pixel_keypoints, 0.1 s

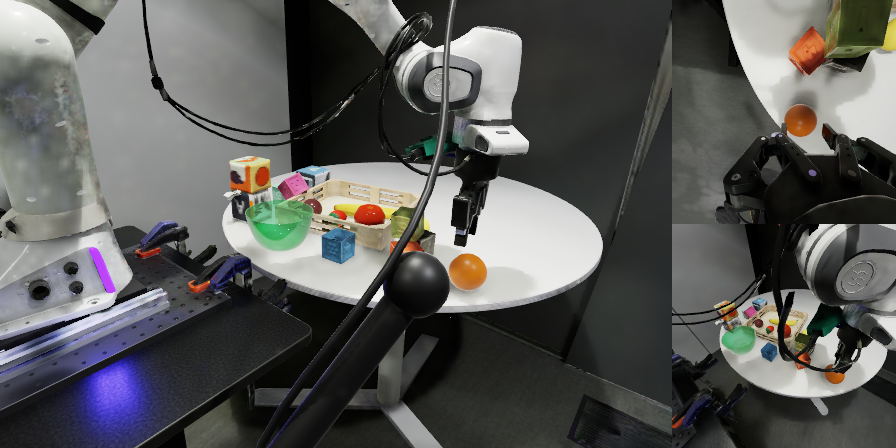R 237 22 794, -2 92 40, 53 -33 78, 54. Camera 437, 0 -92 -39

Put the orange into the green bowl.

R642429503628533504639513499
